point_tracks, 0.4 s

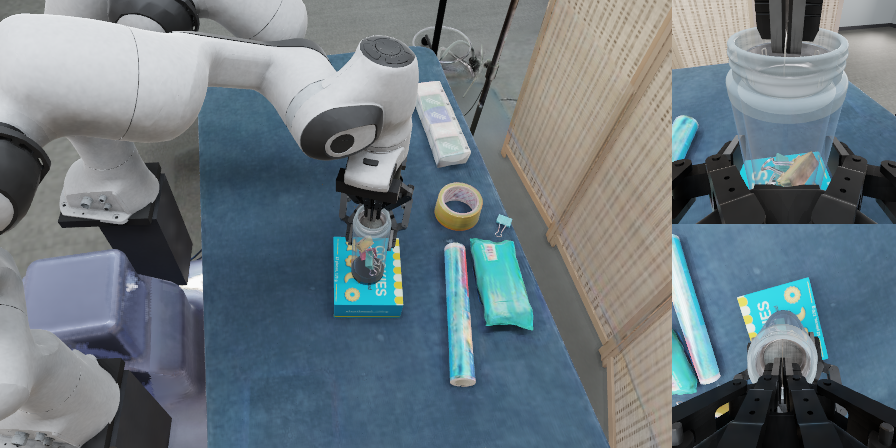R 64 -23 920, 0 58 81, -96 -22 16, 2. L 65 32 1002, -16 97 -19, -99 -14 10, 65. Camera 999, 0 -58 -82
0: (377.4, 164.1, 0.822)
1: (379.3, 212.1, 0.918)
2: (367.0, 209.4, 0.922)
10: (379.4, 180.5, 1.025)
11: (348.1, 238.0, 1.006)
12: (392.7, 244.5, 0.998)

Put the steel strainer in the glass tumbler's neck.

0: (377.3, 164.1, 0.822)
1: (383.6, 213.1, 0.917)
2: (362.8, 208.4, 0.923)
10: (378.7, 180.3, 1.025)
11: (342.7, 237.3, 1.008)
12: (397.9, 245.0, 0.998)
